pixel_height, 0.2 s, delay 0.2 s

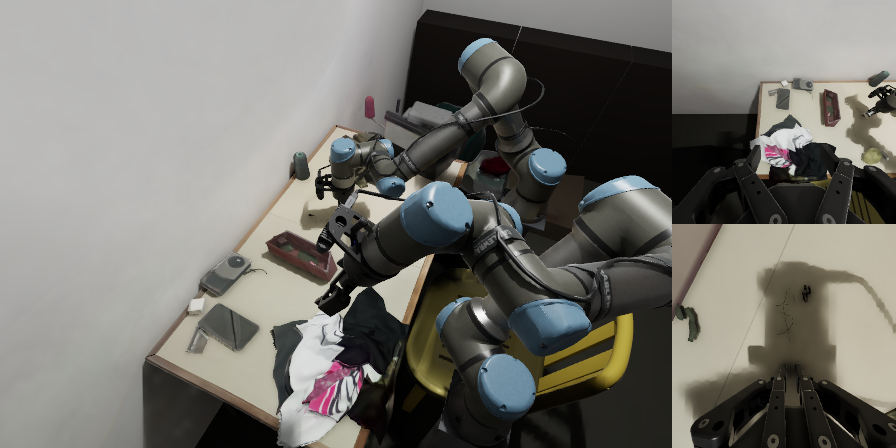R 23 1035 914, 0 100 0, -4 0 100, 16. L -11 609 371, -46 86 21, 42 0 91, 87. Camera 1050, 0 76 65, 100 0 0

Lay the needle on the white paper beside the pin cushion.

R343217013500500500484
